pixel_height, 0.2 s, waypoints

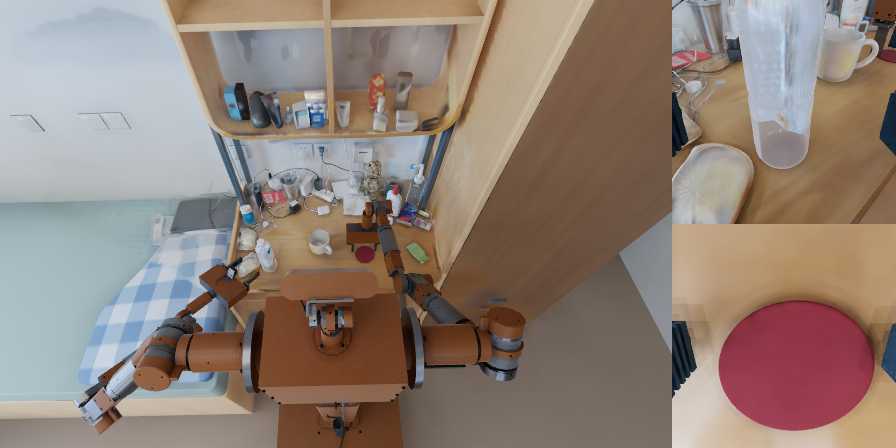R 98 1318 746, -1 100 0, 100 1 1, 88. L -361 1209 599, 60 28 75, 78 -1 -63, 88. Camera 1339, -1 83 55, 100 2 0

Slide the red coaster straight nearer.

R364248015501500499500 L248268131500500500500
